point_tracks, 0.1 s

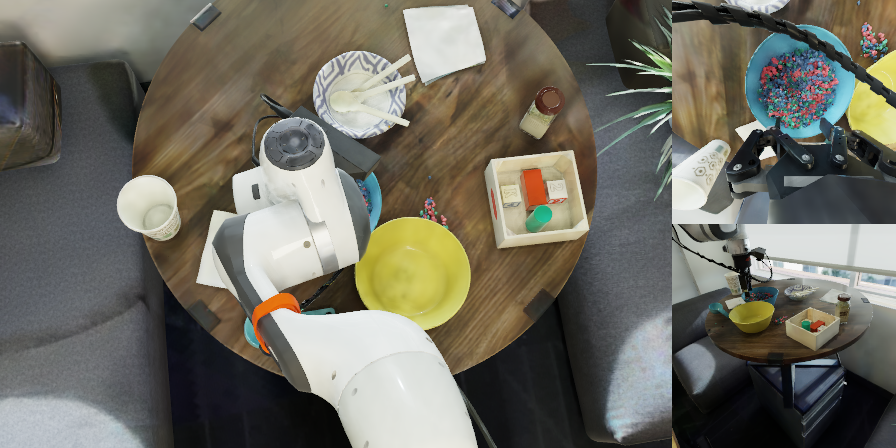R -44 3 1217, 0 27 96, 82 56 -16, 71. Camera 1255, 0 -25 -97
0: (303.9, 203.0, 1.102)
1: (283.2, 209.5, 1.225)
2: (331.5, 242.6, 1.210)

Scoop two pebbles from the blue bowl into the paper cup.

0: (303.3, 203.3, 1.109)
1: (282.4, 209.3, 1.231)
2: (330.0, 241.9, 1.218)
